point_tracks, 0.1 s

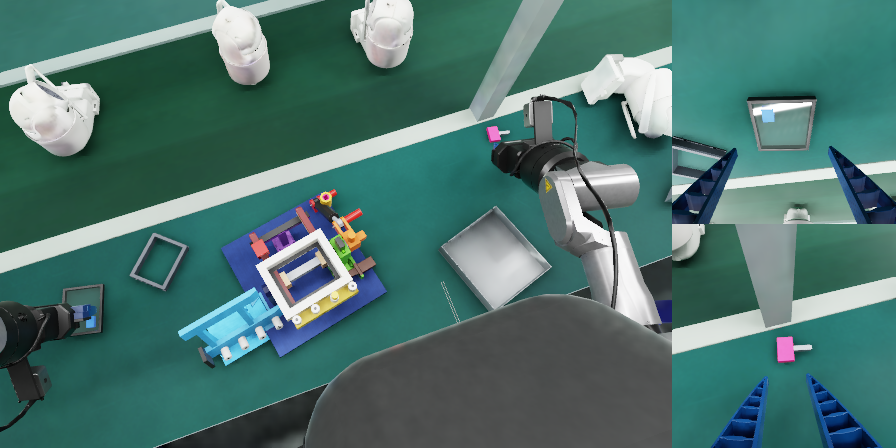R 350 -160 936, -9 -41 91, 99 -12 4, 37. L -480 159 810, -3 7 100, -99 13 -4, 91. Camera 878, 0 -33 -94
0: (535.0, 162.9, 0.827)
1: (493.0, 147.7, 0.934)
2: (520.2, 144.5, 0.937)
10: (20.8, 323.2, 0.691)
11: (33.5, 317.5, 0.808)
12: (96.9, 309.2, 0.812)

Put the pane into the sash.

0: (535.0, 162.8, 0.826)
1: (492.9, 147.5, 0.934)
2: (520.5, 144.3, 0.937)
10: (22.5, 322.5, 0.695)
11: (34.7, 317.0, 0.813)
12: (98.2, 308.7, 0.817)
